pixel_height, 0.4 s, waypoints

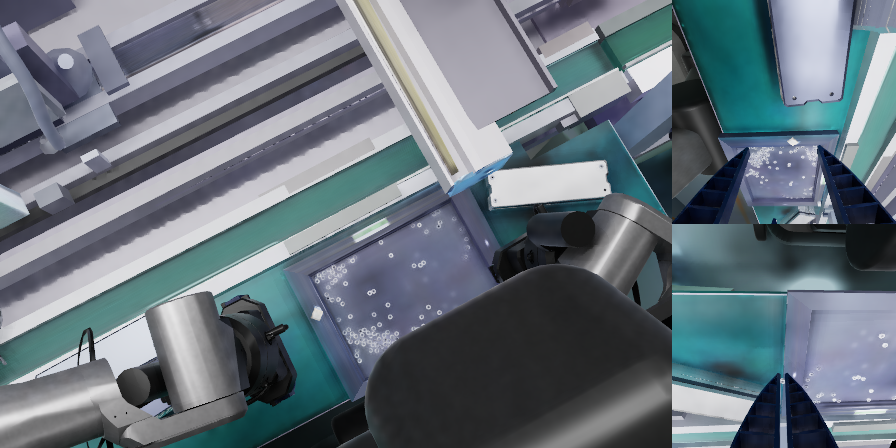R 234 1091 145, -10 99 13, -87 -3 -49, 4. L -75 1051 22, 18 98 10, -47 0 88, 68. Camera 1145, 0 99 16, 100 0 0

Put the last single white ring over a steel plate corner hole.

R587198054499518497497 L276344095500500500501
